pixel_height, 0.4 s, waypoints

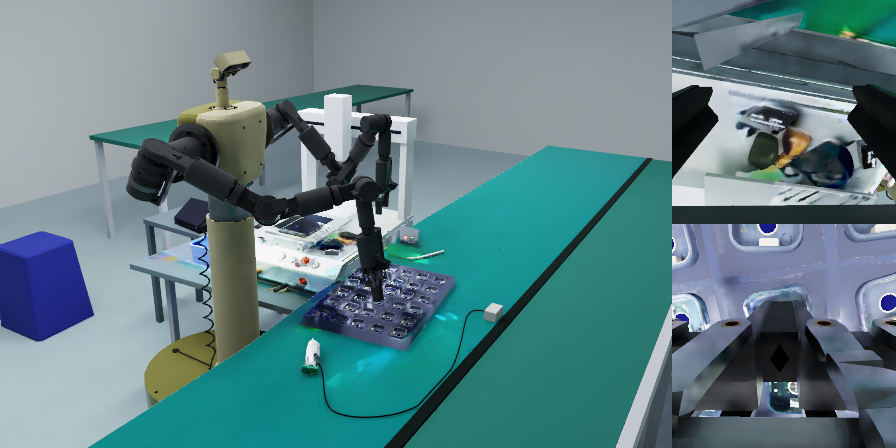R 125 819 1623, 16 99 -7, -56 3 -83, 0. L 174 741 2177, -1 100 1, -33 0 -94, 78. Camera 859, 0 34 94, 100 0 0

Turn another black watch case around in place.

R378291055492453503500 L382211118500500500500
